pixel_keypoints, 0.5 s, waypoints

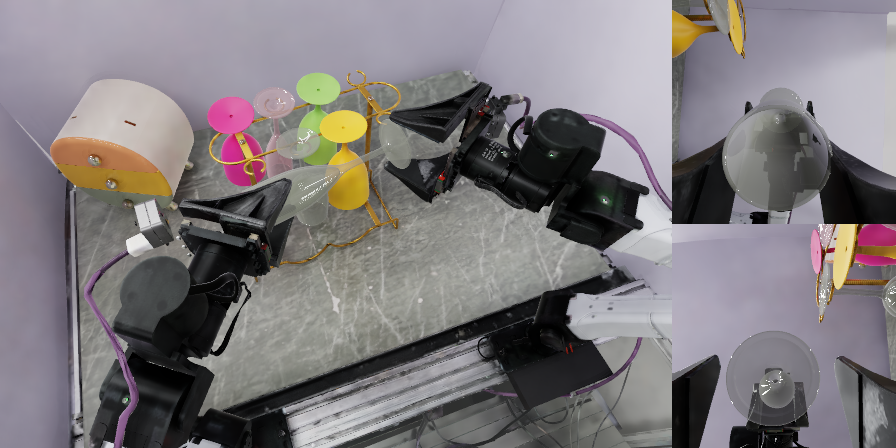R 85 -112 561, -79 -51 34, 2 53 85, 91. L -68 -29 506, 27 -82 51, 0 -52 -85, 52. Camera 833, 0 -51 -86

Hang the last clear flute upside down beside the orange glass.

R644438494568325488559415497 L406597497443453534445476466
